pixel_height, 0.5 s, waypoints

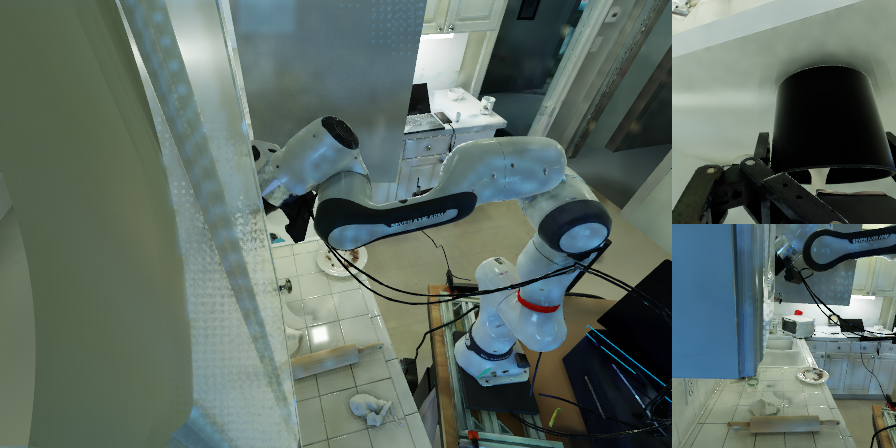R -240 475 489, -73 68 8, -12 -1 -99, 76. Camera 1012, 0 69 72, 100 0 0

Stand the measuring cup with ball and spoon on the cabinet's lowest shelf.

R221227536502500499459
